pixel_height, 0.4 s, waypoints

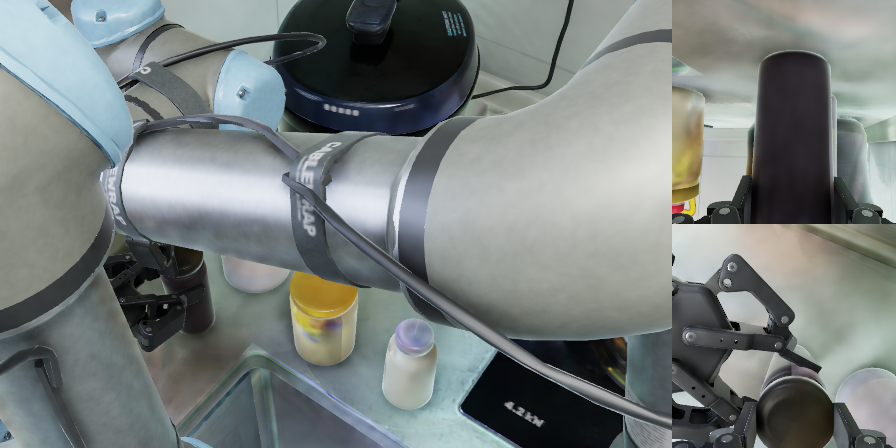R -179 660 561, 0 100 1, 25 -1 97, 52. L -182 709 558, 69 31 66, -69 1 72, 53. Camera 799, 0 74 67, 100 0 0

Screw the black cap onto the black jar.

R179255133500538499460 L182279090499499500460
